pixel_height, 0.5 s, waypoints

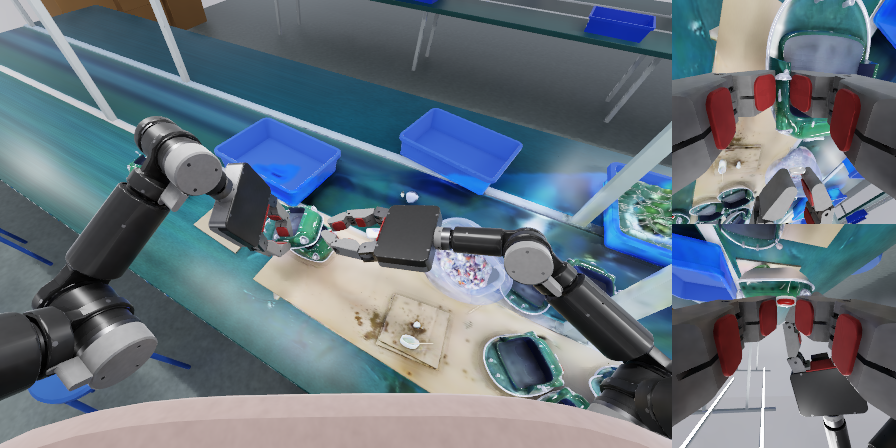R -13 583 433, -84 40 36, -38 3 -92, 21. L -126 636 437, 28 93 22, 16 -27 95, 14. Base. Camera 808, 1 79 61, 100 -1 0

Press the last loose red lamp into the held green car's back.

R327231222500500500499 L286241172500500500499 B500500500
